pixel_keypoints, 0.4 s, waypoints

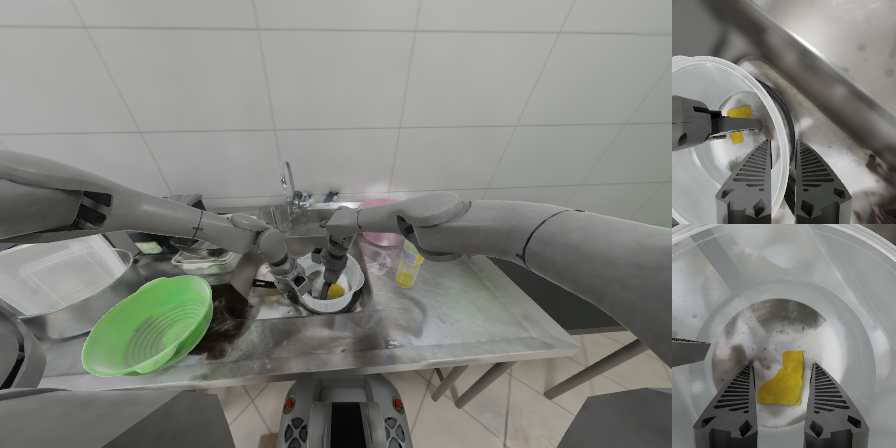R -28 281 820, -13 75 65, 46 -53 71, 102. L -123 282 718, 19 74 65, -68 58 -45, 44. Base. Camera 718, -1 -84 -55

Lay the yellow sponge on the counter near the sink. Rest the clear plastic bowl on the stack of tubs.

R497573507488609523498585493 L457585500466612514470606486 B500500500
